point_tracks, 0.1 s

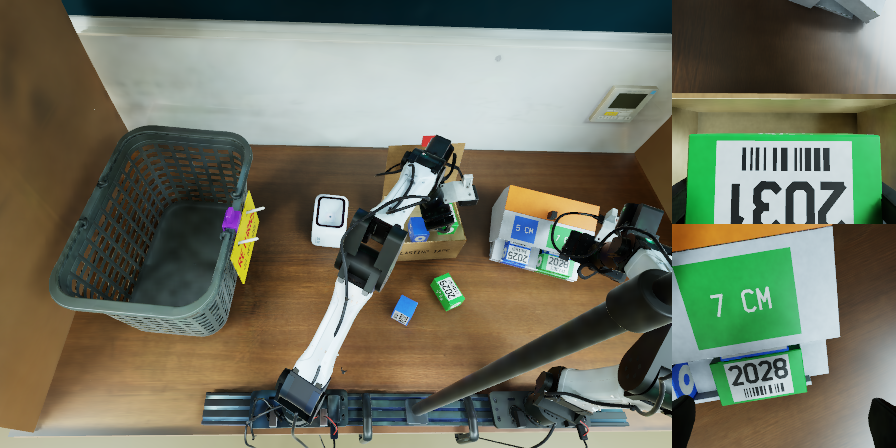R 577 77 929, 18 9 98, 90 38 -20, 89. L 269 -20 1015, 47 44 77, 9 84 -53, 77. Camera 940, 4 -54 -84
0: (609.8, 256.5, 0.811)
1: (560.6, 247.7, 0.939)
2: (608.6, 266.4, 0.918)
10: (428.1, 192.6, 0.922)
11: (446.3, 232.3, 0.989)
12: (437.5, 200.6, 1.040)

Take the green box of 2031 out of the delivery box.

0: (609.8, 256.4, 0.811)
1: (560.6, 247.7, 0.940)
2: (608.6, 266.4, 0.918)
10: (429.7, 185.8, 0.900)
11: (449.5, 224.1, 0.969)
12: (441.3, 193.2, 1.015)
